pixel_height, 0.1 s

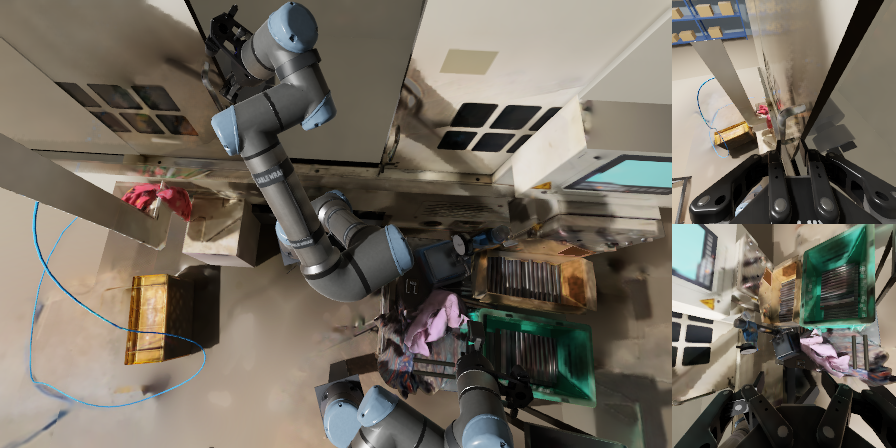R 328 843 -43, 27 82 50, -6 53 -84, 88. L -258 641 533, -63 74 24, 36 -1 93, 32. Camera 1258, 0 96 28, 100 0 0

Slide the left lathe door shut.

R468337416500500500500 L213092597500502502499
